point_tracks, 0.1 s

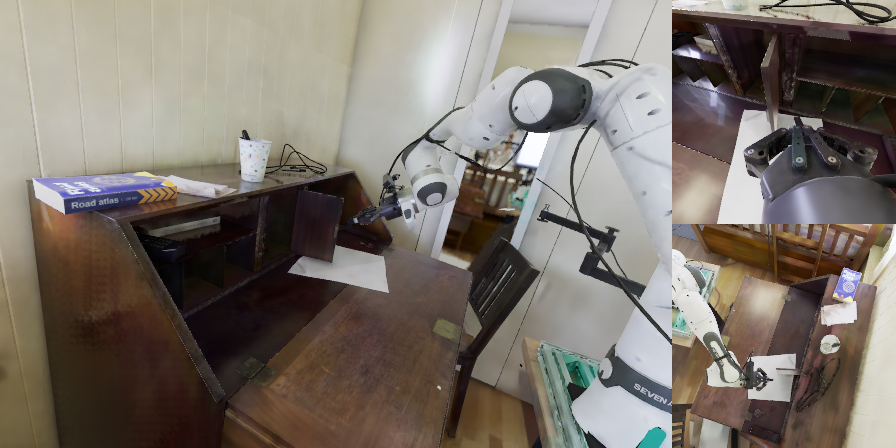R 49 -9 1081, -92 31 24, 14 -32 94, 0. Camera 461, 17 -93 -32
0: (385.2, 209.7, 1.052)
1: (350.4, 222.3, 1.072)
2: (351.0, 220.4, 1.091)

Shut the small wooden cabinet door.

0: (375.6, 206.7, 1.079)
1: (341.9, 219.9, 1.092)
2: (342.3, 218.2, 1.111)
